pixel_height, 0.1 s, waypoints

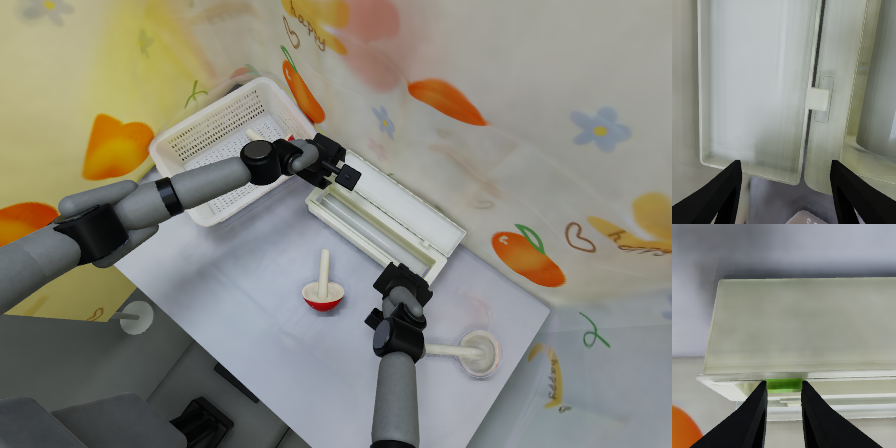R 161 806 132, 35 80 48, -79 -2 61, 20. L -3 799 375, 42 90 13, -51 35 -79, 54. Camera 897, 0 96 29, 100 0 0

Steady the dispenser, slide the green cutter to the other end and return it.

R421283091498501499493 L333172095498500502501
